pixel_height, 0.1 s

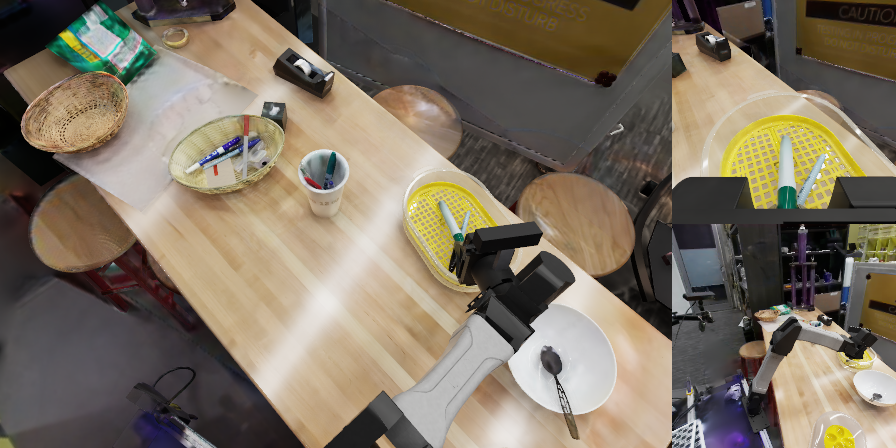R 231 726 301, -16 37 91, 99 4 16, 16. Camera 786, 0 90 43, 100 0 0

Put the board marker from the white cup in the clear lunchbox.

R462246060496500497497
